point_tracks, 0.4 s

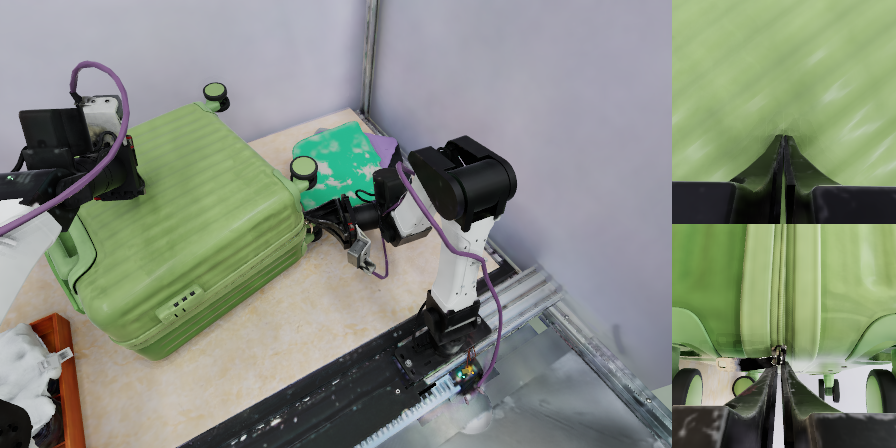R -57 -14 798, -97 22 -9, -6 -61 -79, 4. L -361 -79 663, -7 -32 95, 100 -6 6, 0. Camera 753, 0 -60 -80
0: (362.5, 205.6, 0.810)
1: (310.5, 221.0, 0.808)
2: (309.2, 214.1, 0.789)
10: (102.6, 197.3, 0.549)
11: (143.3, 180.6, 0.663)
12: (132.0, 181.2, 0.662)

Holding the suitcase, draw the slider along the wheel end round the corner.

0: (366.0, 210.1, 0.798)
1: (313.1, 224.8, 0.797)
2: (311.9, 218.5, 0.779)
10: (106.3, 202.9, 0.553)
11: (147.7, 190.2, 0.670)
12: (136.6, 190.7, 0.669)
